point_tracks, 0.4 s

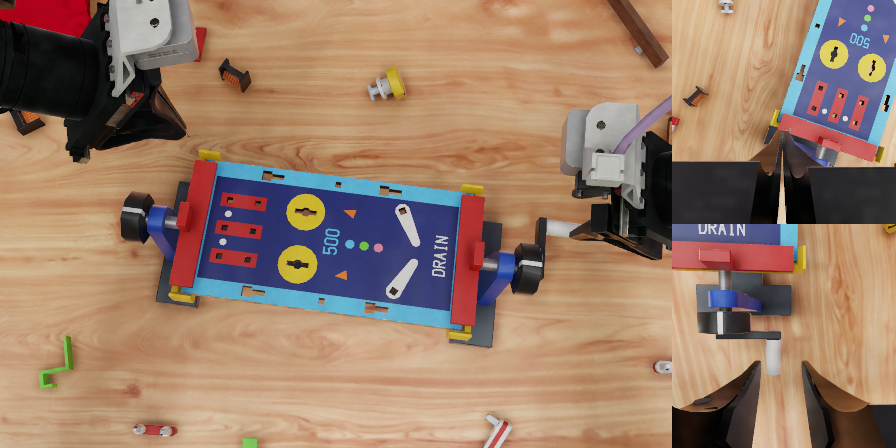R 214 -11 635, -68 7 73, 12 -97 21, 33. L -133 -82 599, 76 8 64, 19 92 -34, 0. Camera 755, 0 -24 -97
0: (729.3, 198.2, 0.548)
1: (579.8, 241.5, 0.629)
2: (582.7, 182.4, 0.640)
10: (22.8, 97.2, 0.523)
11: (175.7, 135.3, 0.596)
12: (172.9, 114.1, 0.603)

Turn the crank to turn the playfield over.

0: (749.5, 207.1, 0.544)
1: (601.0, 252.6, 0.630)
2: (603.9, 193.0, 0.642)
10: (66.6, 61.6, 0.551)
11: (199.3, 96.7, 0.642)
12: (165.0, 47.4, 0.658)
